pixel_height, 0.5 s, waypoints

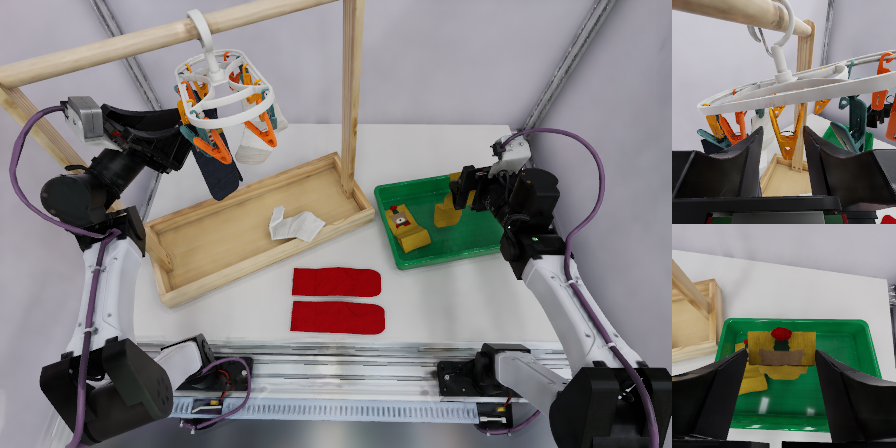R 285 629 486, -20 27 94, 98 3 20, 74. L -249 411 446, 66 -38 65, 70 -2 -72, 41. Camera 864, -1 86 52, 100 1 0

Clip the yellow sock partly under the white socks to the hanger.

R476164287519497501495 L185119454500500500501
